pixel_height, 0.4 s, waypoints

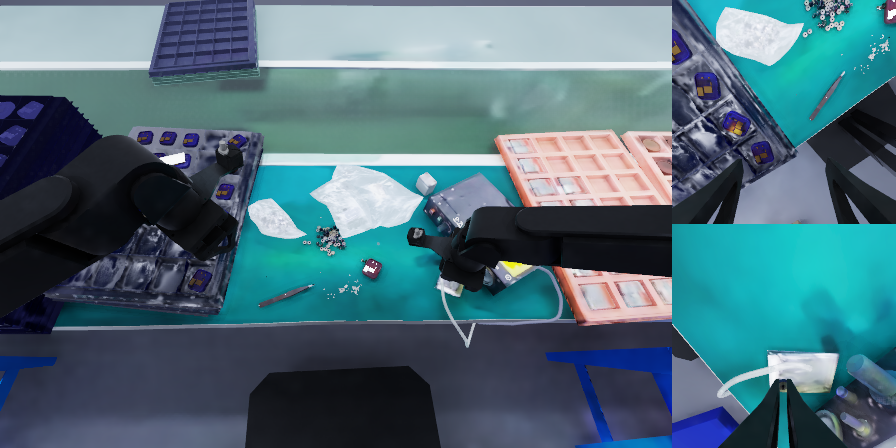R 226 556 206, -1 100 -1, 41 2 91, 5. L -183 401 215, 10 98 14, 79 0 -61, 63. Base. Camera 603, 0 87 50, 100 -1 0

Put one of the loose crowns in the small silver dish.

R460278036501496498497 L214233202500499500499 B500500500
